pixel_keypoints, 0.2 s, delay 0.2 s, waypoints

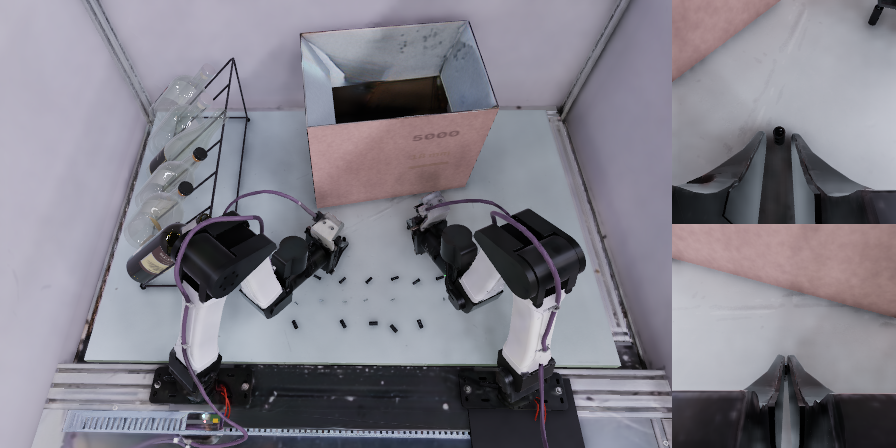R 173 -5 1061, -41 -65 64, 90 -41 16, 3. L 12 40 1065, 64 -52 56, 76 55 -35, 19. Camera 954, -3 -51 -86

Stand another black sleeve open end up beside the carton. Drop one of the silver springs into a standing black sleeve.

R603552503571500503578496502 L470568498513533496498515499
